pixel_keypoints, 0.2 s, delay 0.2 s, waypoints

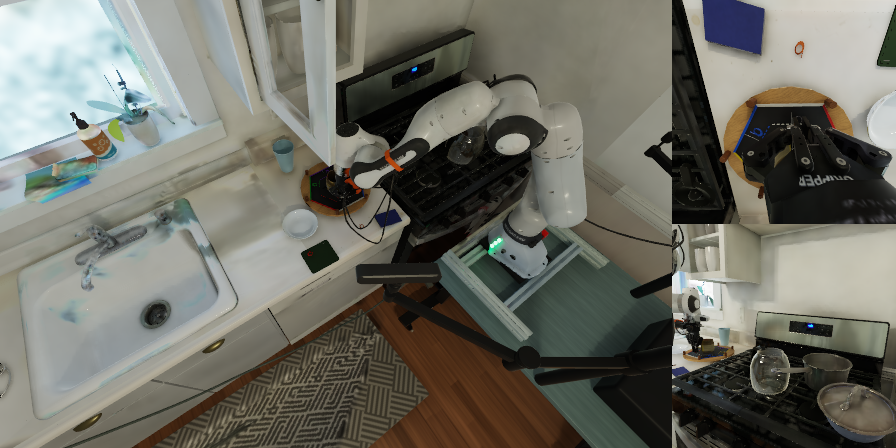R 34 -107 1242, 0 52 85, -84 46 -28, 13. Camera 1056, 0 -53 -85

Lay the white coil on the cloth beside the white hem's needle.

R508433506510460504505464507
